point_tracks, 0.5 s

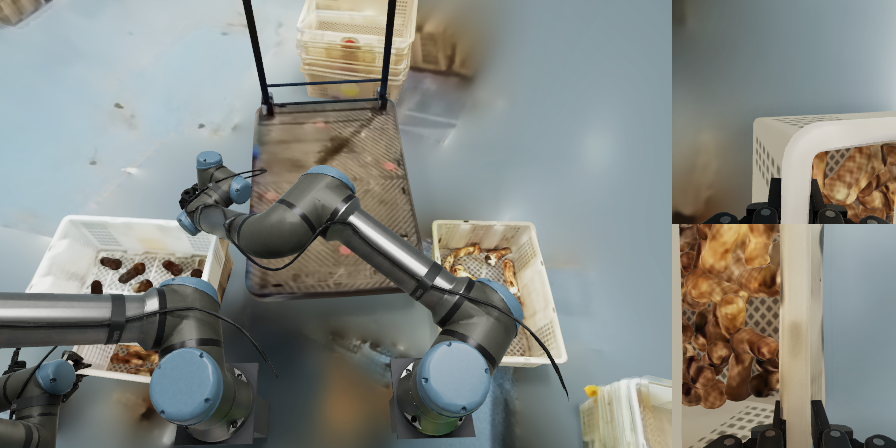R -423 50 1360, -17 77 61, 11 -60 79, 19. L -716 416 1129, 6 15 99, 9 -99 14, 19. Camera 1366, -1 -52 -85
0: (211.9, 210.9, 1.286)
1: (210.6, 242.3, 1.344)
2: (214.6, 235.1, 1.375)
10: (52.4, 380.2, 1.011)
11: (86.0, 362.9, 1.132)
12: (83.5, 377.2, 1.127)

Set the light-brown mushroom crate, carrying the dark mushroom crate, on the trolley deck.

0: (211.0, 209.2, 1.283)
1: (210.5, 238.9, 1.349)
2: (212.6, 235.2, 1.364)
10: (51.8, 380.0, 1.010)
11: (84.6, 366.1, 1.130)
12: (83.3, 373.4, 1.128)
